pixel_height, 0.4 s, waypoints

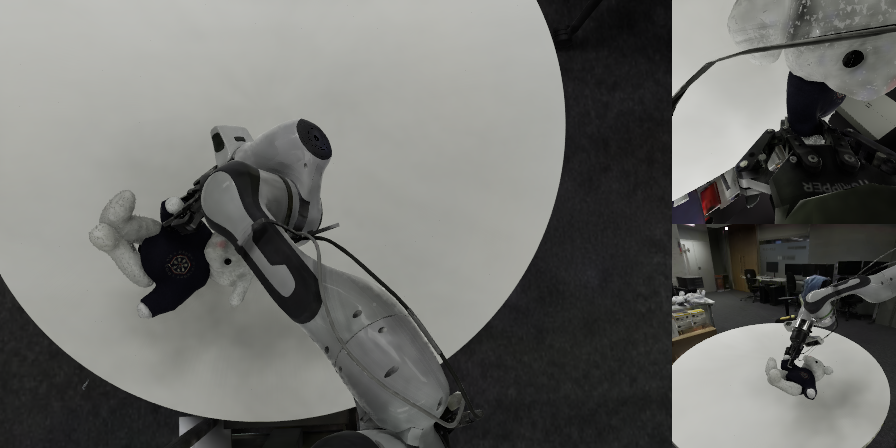R -280 1111 167, -73 64 -22, -24 -54 -81, 47. Camera 1243, 0 99 13, 100 0 0

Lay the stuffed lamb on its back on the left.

R132217137517481516460
